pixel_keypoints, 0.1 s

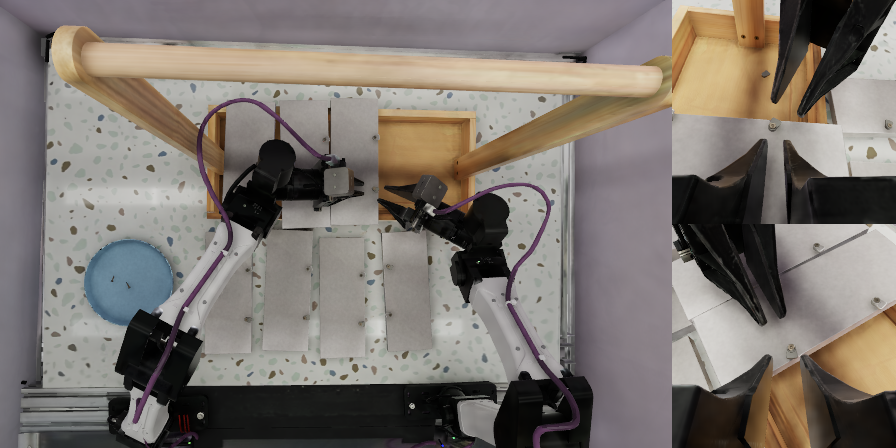R 97 -55 805, -86 -47 22, 50 -86 8, 22. L 42 -69 801, 96 -3 28, 6 99 -10, 15. Camera 900, 5 -1 -100

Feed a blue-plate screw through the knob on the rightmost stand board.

R624520447559485446569460444 L444457417513468419512443417
